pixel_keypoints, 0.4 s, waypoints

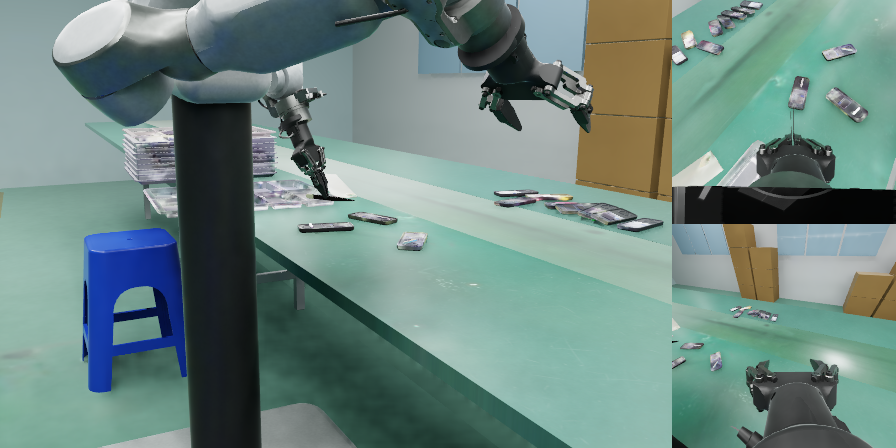R 267 -119 810, 58 43 69, 73 12 -68, 89. L -24 -67 1500, 39 92 -3, -52 19 -83, 7. Camera 300, 0 -98 -22

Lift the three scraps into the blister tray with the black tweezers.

L474385499491458499497456495
